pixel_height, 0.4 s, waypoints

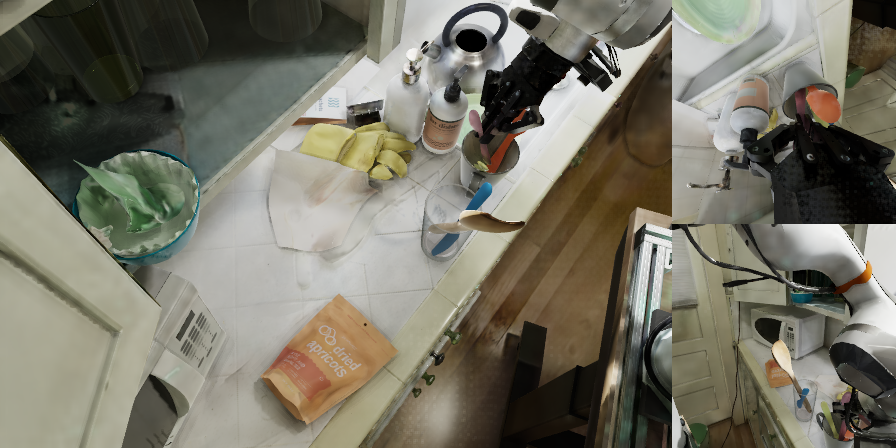R 242 743 542, -44 84 -31, 39 -13 -91, 12. Camera 870, 0 89 45, 100 0 0

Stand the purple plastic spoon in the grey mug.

R487135124501501500488
